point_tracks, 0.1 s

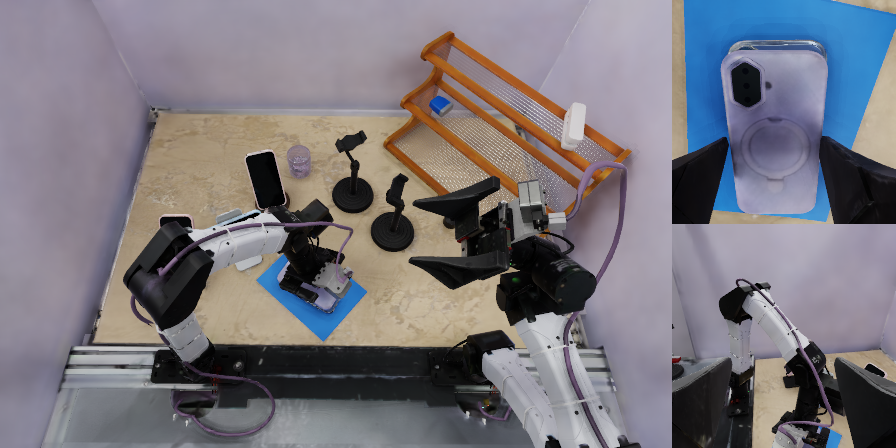R 124 8 584, -91 -31 -29, 14 -86 49, 89. L -58 140 973, 35 64 68, -53 73 -43, 75. Camera 957, 1 -48 -88
0: (488.8, 253.6, 0.619)
1: (420.8, 264.0, 0.558)
2: (423.4, 198.0, 0.611)
10: (290.5, 252.5, 0.891)
11: (300.5, 298.6, 0.952)
12: (322.4, 267.0, 0.993)

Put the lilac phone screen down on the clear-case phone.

0: (488.8, 253.6, 0.619)
1: (420.8, 264.1, 0.558)
2: (423.4, 197.8, 0.611)
10: (290.6, 252.5, 0.891)
11: (301.7, 297.0, 0.955)
12: (321.4, 268.6, 0.991)
